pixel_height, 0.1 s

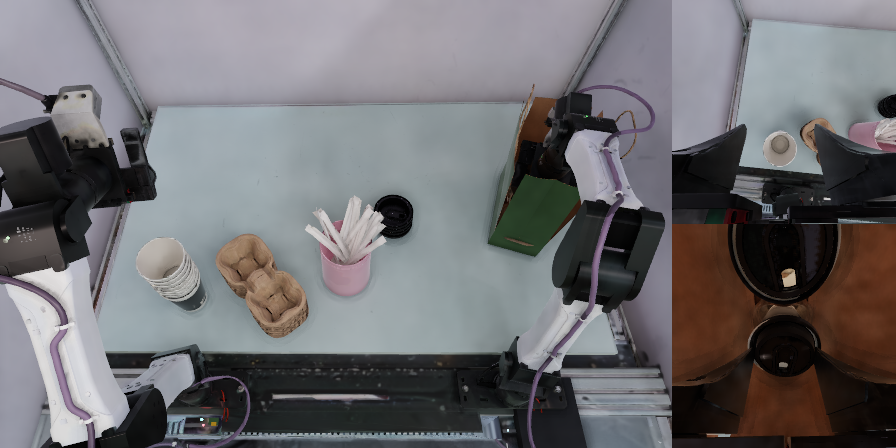R 401 817 540, 10 95 29, 95 0 -32, 71. L -340 552 413, -8 52 85, 100 0 9, 83. Camera 957, -2 86 50, 100 3 0

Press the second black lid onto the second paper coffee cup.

R534198137498500500498 L121175405500500500501
